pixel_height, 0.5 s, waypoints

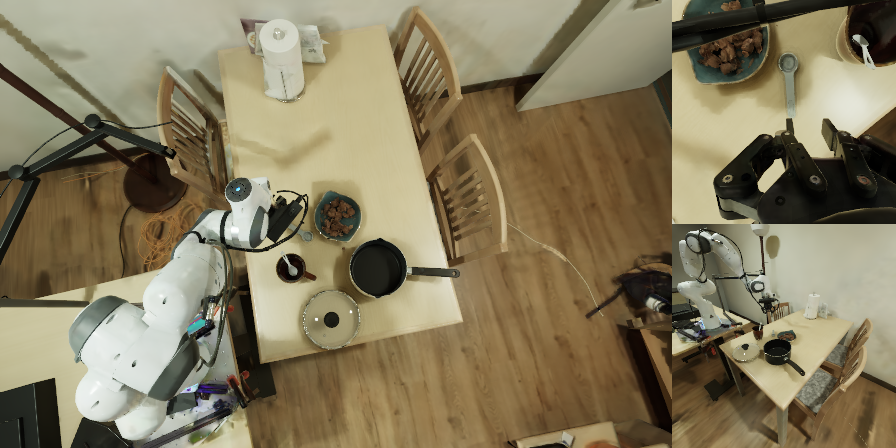R -191 1194 294, 14 99 1, -59 9 -80, 40. Camera 1368, 1 97 23, 100 -1 0

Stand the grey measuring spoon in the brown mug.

R282219099480494488499
